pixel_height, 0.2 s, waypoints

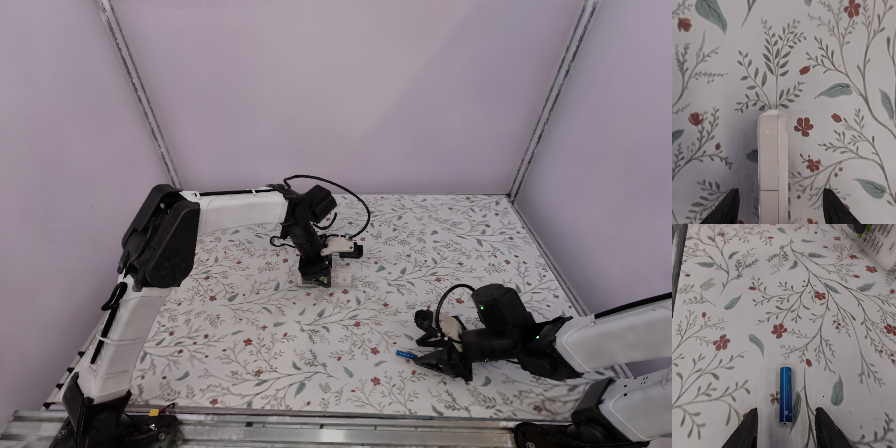R 161 622 329, -78 59 21, 27 2 96, 38. L -34 610 527, 34 94 -1, -2 0 -100, 56. Camera 653, -1 65 76, 100 2 0

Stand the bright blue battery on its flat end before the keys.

R419354021502503503499 L322261088499499501501
